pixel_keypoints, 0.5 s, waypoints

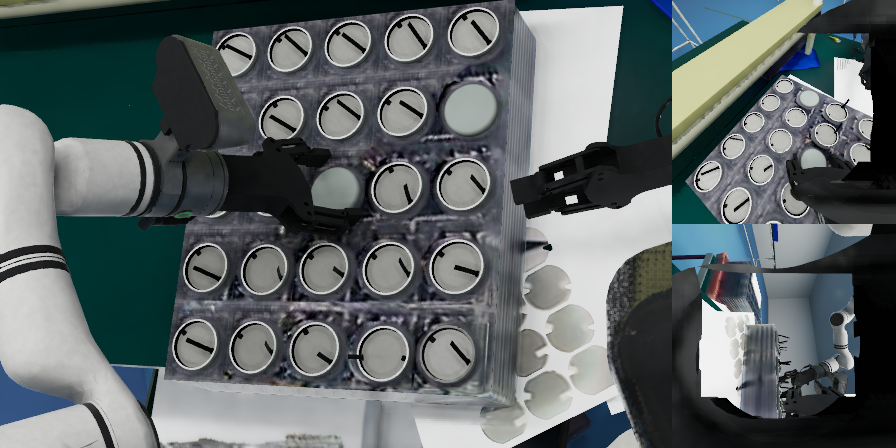R 155 -22 812, -91 25 33, -40 -28 -87, 30. L -5 -33 941, 72 0 69, 42 80 -44, 62. Camera 902, -40 -28 -87

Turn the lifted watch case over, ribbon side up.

R851396499704474502689443497 L388439498507485503479406494
